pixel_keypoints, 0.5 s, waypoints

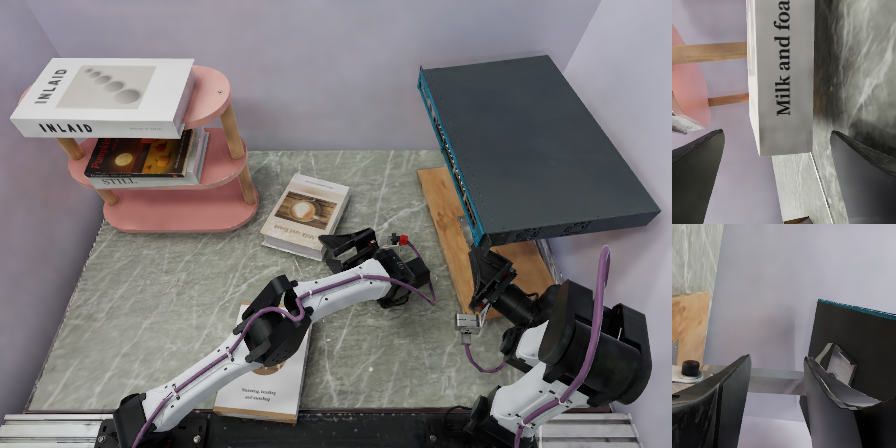R 282 63 812, -69 -58 44, -20 -44 -88, 39. L -15 61 915, -50 -54 67, 18 69 70, 81. Camera 844, -1 -57 -82

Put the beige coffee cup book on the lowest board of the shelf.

R689602500635554503638536497 L510571527488546526478501523
